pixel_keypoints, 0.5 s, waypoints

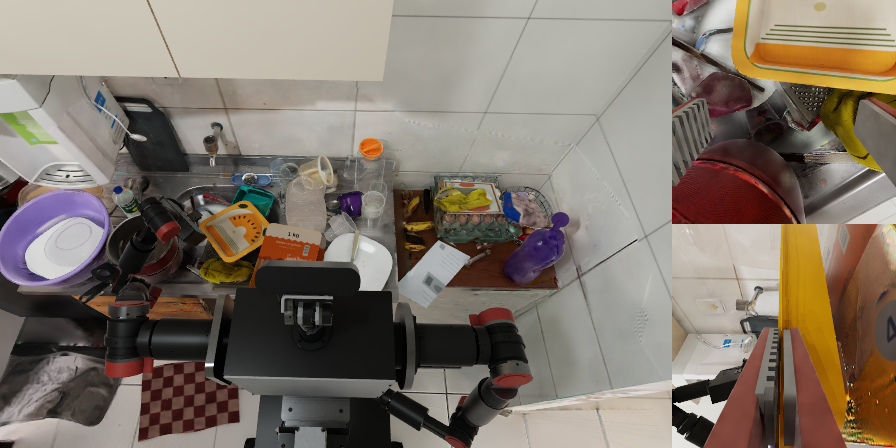R -77 195 1159, -45 -80 41, -1 46 89, 2. L -440 18 1209, 1 20 98, 71 68 -15, 70. Camera 1321, 1 -48 -88

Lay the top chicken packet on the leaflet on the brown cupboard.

R493653495475599497476600490 L344497500
